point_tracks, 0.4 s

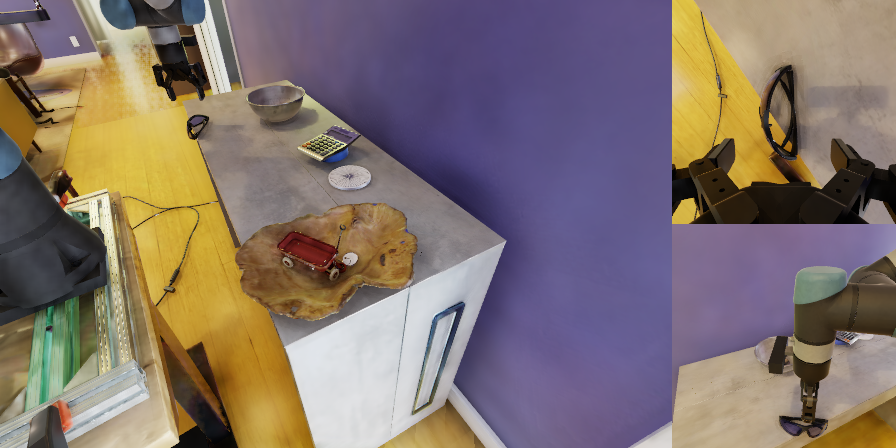R -457 -387 1006, 6 76 65, 99 2 -11, 85. Camera 438, -6 -76 -65
0: (172.6, 55.4, 0.928)
1: (171.5, 98.4, 1.012)
2: (203.6, 97.7, 1.000)

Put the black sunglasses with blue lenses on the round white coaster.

0: (168.8, 59.9, 0.939)
1: (167.3, 102.4, 1.020)
2: (199.7, 101.4, 1.012)
